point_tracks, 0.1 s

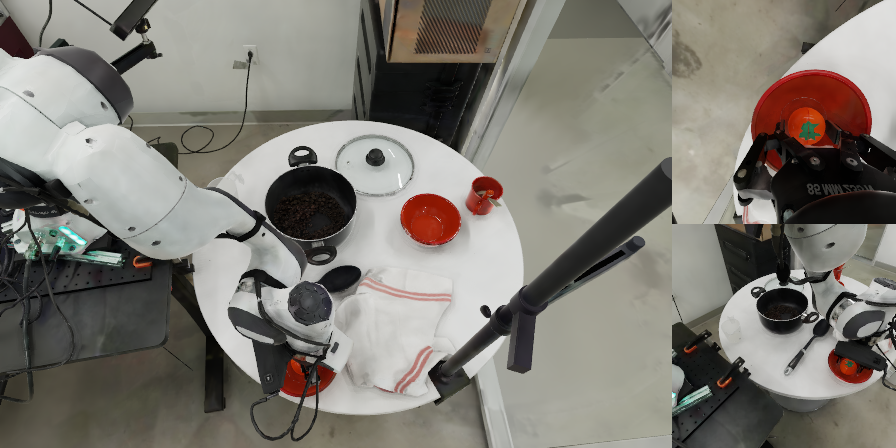R -71 311 882, -9 56 82, -30 -80 51, 70. Camera 939, 0 -53 -85
0: (306.3, 345.2, 0.783)
1: (310.1, 381.5, 0.859)
2: (299.7, 342.3, 0.905)

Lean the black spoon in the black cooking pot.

0: (305.8, 337.2, 0.744)
1: (309.4, 375.9, 0.820)
2: (298.7, 335.2, 0.866)
